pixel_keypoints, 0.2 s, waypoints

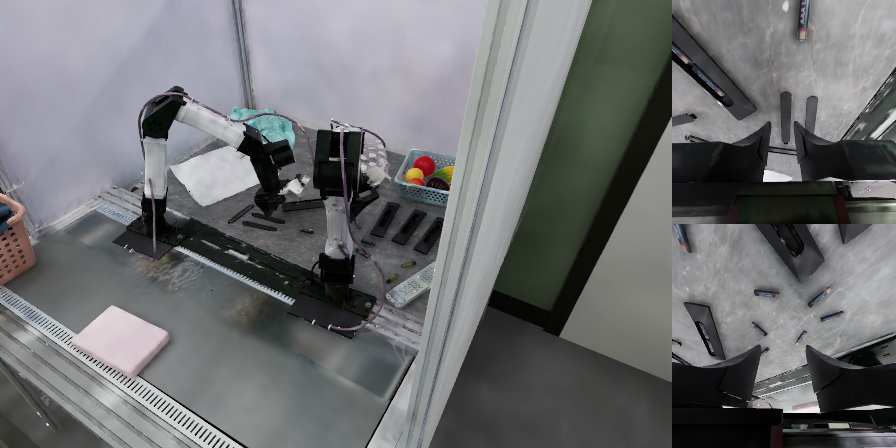R 30 -38 1320, 16 71 68, 38 60 -71, 69. L -201 -43 1416, 27 79 55, -36 61 -70, 39. Camera 902, 0 -77 -64

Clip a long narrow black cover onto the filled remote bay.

R504434500503467502517495498 L422440508432495510438482505
